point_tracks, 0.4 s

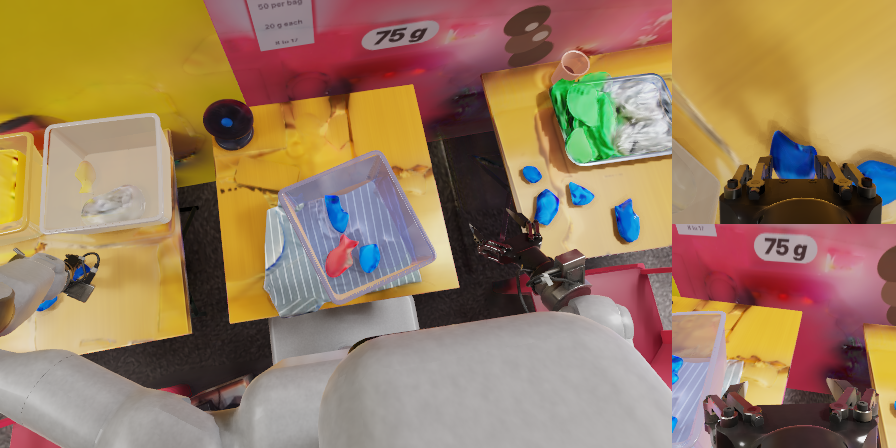R 329 -12 894, -31 -59 75, 92 -38 8, 88. L -701 127 1129, -32 6 94, -43 88 -20, 43. Camera 1129, 0 -23 -97
0: (525.9, 254.8, 0.805)
1: (467.1, 228.1, 0.890)
2: (512.0, 209.2, 0.899)
10: (63.7, 273.4, 1.016)
11: (70.0, 281.6, 1.123)
12: (83.1, 260.7, 1.135)

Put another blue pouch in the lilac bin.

0: (525.9, 254.8, 0.805)
1: (467.1, 228.1, 0.890)
2: (512.1, 209.2, 0.899)
10: (57.1, 271.5, 0.976)
11: (66.5, 276.9, 1.085)
12: (76.2, 261.9, 1.094)
